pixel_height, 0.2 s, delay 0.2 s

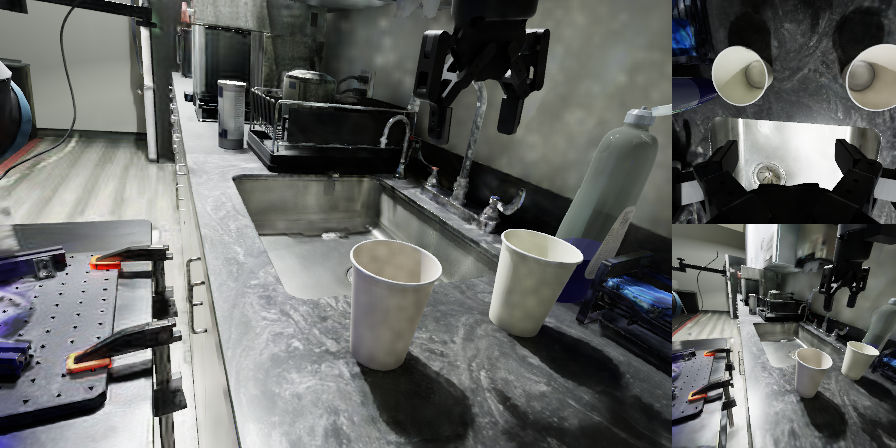R 156 53 420, 13 99 7, -90 15 -41, 85. Camera 274, 5 39 92, 99 -12 0

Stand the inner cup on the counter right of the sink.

R475128226500500499499
